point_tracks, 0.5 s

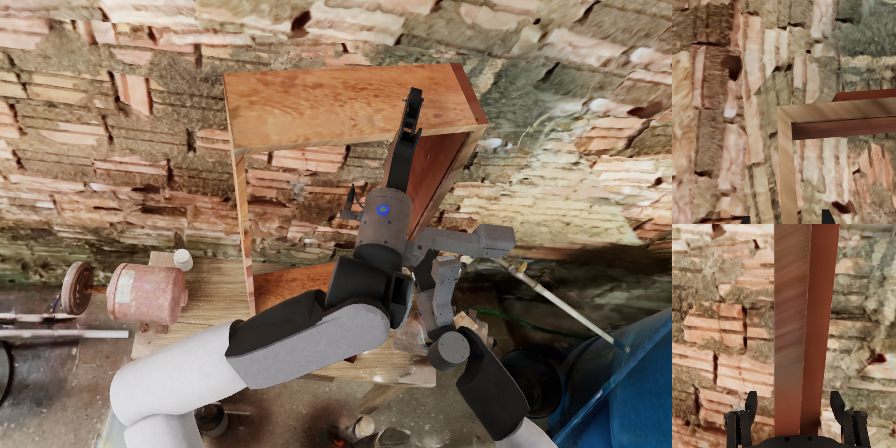R 154 16 1009, -23 -87 45, 97 -14 21, 70. L 97 -144 646, 22 -84 49, -16 47 87, 69. Camera 1179, 13 -48 -87
0: (426.8, 284.0, 0.955)
1: (389.1, 234.6, 0.999)
2: (428.8, 228.4, 1.019)
10: (393.3, 189.0, 0.587)
11: (398.4, 138.1, 0.685)
12: (418.0, 94.2, 0.608)

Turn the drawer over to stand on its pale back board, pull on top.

0: (427.2, 283.5, 0.954)
1: (398.6, 232.6, 1.002)
2: (420.2, 229.2, 1.013)
10: (394.0, 189.9, 0.588)
11: (403.5, 129.5, 0.668)
12: (414.2, 105.9, 0.626)
